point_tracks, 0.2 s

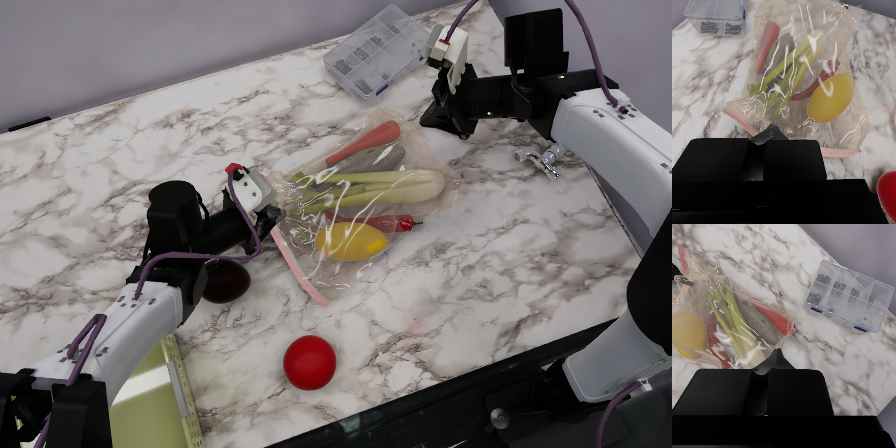R 148 -172 699, -75 -12 66, 40 -86 30, 0. L -97 -17 724, 73 -43 53, 63 72 -30, 0. Camera 743, -1 -33 -95
0: (500.5, 114.5, 0.620)
1: (424.8, 122.7, 0.696)
2: (429.0, 112.9, 0.702)
10: (215.5, 246.1, 0.660)
11: (281.9, 217.9, 0.721)
12: (274.8, 209.4, 0.726)

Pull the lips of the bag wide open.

0: (499.8, 117.8, 0.626)
1: (425.5, 126.4, 0.703)
2: (429.8, 116.9, 0.710)
10: (216.6, 228.3, 0.618)
11: (287.3, 197.9, 0.675)
12: (279.7, 189.0, 0.680)
